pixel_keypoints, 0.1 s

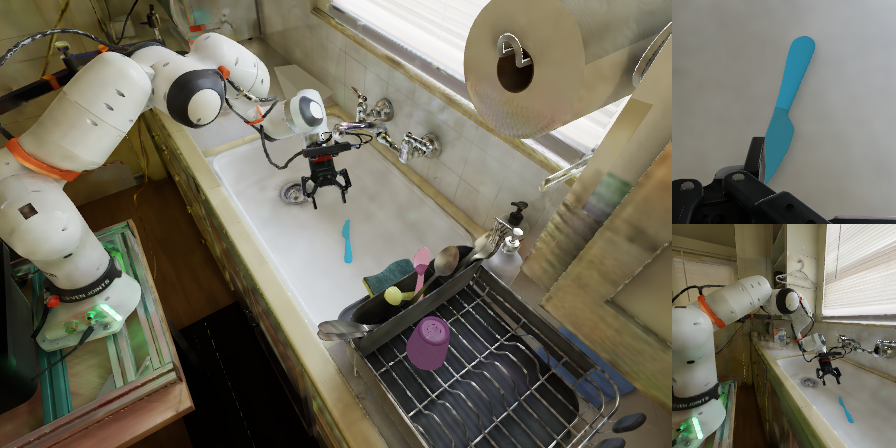R -17 -52 1162, 21 98 5, -96 21 -19, 88. Camera 934, 0 -65 -76

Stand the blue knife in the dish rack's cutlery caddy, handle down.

R493412514518463511485475509
